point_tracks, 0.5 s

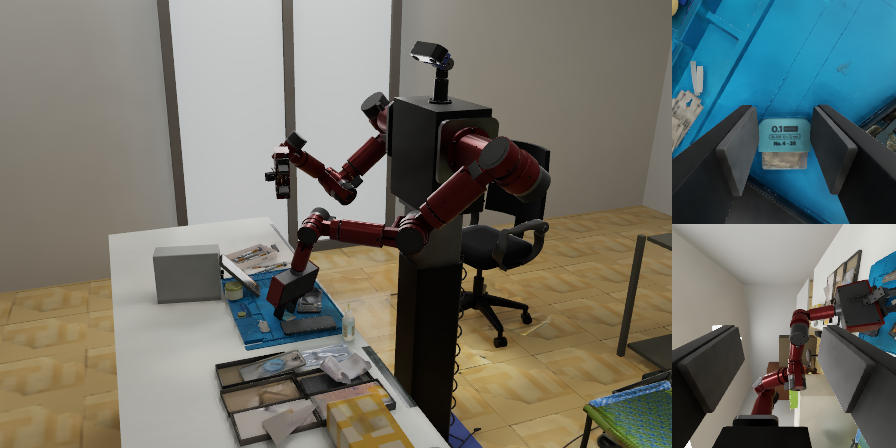R -157 -128 1884, 14 34 -93, 0 94 35, 56. L -148 249 1780, -27 81 53, 62 -27 74, 38. Camera 862, 0 -94 -34
0: (281.8, 171.4, 1.995)
1: (283.8, 169.8, 1.871)
2: (284.4, 193.7, 1.897)
10: (294.5, 279.1, 1.717)
11: (291.3, 307.3, 1.801)
12: (277.5, 314.7, 1.759)

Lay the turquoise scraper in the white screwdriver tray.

0: (281.8, 171.4, 1.995)
1: (283.8, 169.7, 1.871)
2: (284.4, 193.8, 1.897)
10: (294.4, 277.0, 1.714)
11: (286.8, 307.6, 1.784)
12: (282.1, 310.2, 1.769)
